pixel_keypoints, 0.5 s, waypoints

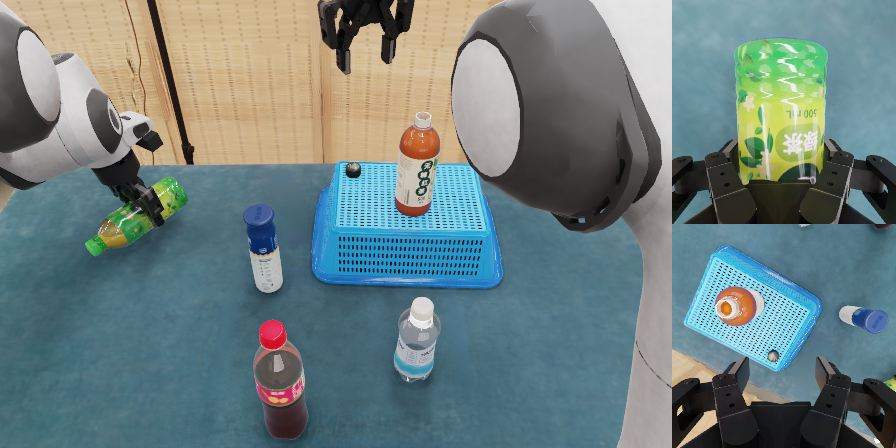R 44 -239 765, 2 72 70, -90 32 -30, 59. L -363 -18 1018, 18 68 71, 78 34 -52, 60. Camera 756, -1 -71 -70

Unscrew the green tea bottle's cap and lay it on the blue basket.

R532132500 L314381484371444468355460441
